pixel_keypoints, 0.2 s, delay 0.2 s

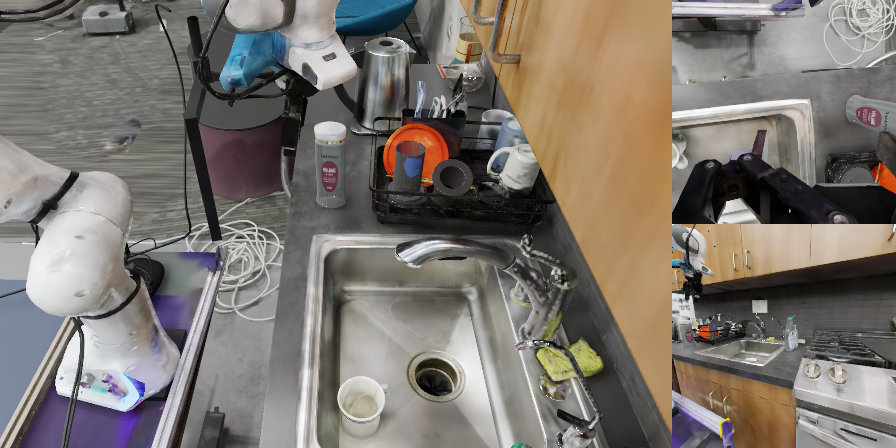R -71 -148 863, -13 58 80, 10 -79 60, 89. Camera 794, 0 -74 -67

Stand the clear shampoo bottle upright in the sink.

R487242653480352628487304629
